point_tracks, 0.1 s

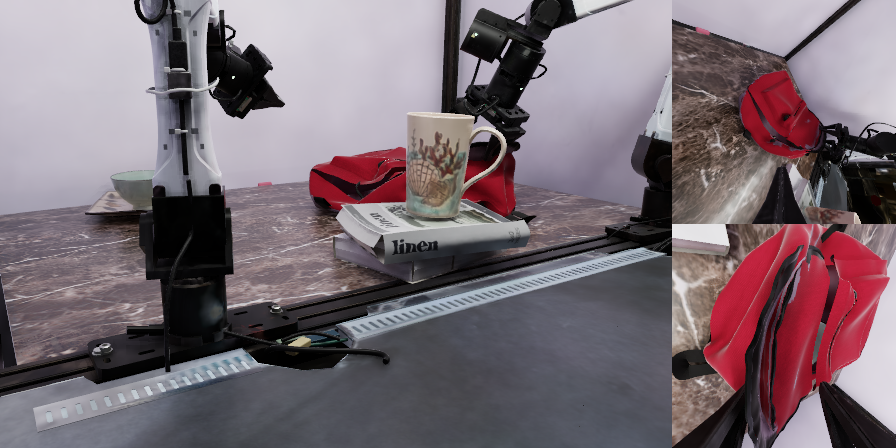R 252 -145 1074, -31 74 59, -56 -65 51, 69. L -98 -205 993, 58 21 78, 65 -70 -29, 0. Camera 269, -1 -97 -25
0: (508.0, 84.3, 1.003)
1: (493.3, 157.8, 1.051)
2: (459.2, 129.2, 1.097)
10: (224.5, 70.6, 0.899)
11: (280.9, 96.0, 0.990)
12: (273.4, 105.2, 0.996)

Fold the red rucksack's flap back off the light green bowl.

0: (502.7, 83.1, 1.009)
1: (487.5, 156.2, 1.056)
2: (454.6, 127.5, 1.104)
10: (224.4, 70.4, 0.899)
11: (280.8, 95.9, 0.990)
12: (273.3, 105.0, 0.996)
